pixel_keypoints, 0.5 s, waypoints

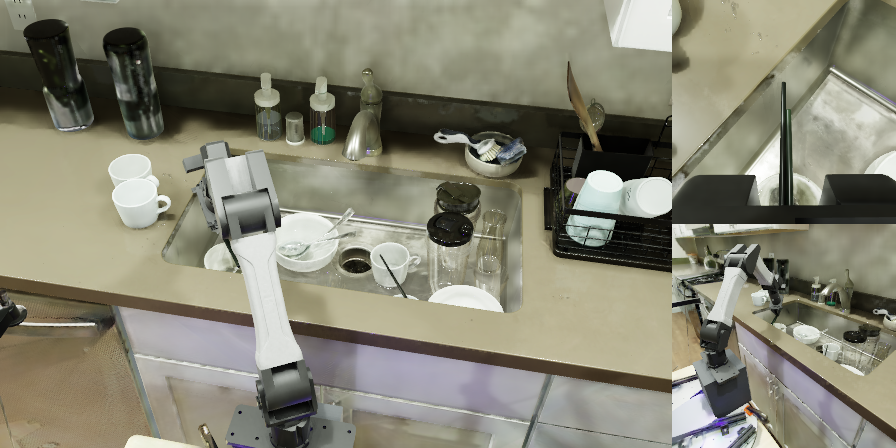R -250 11 1495, -29 20 94, 89 -31 34, 11. Camera 993, 0 -73 -68

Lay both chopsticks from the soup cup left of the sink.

R399467469380485469389482468
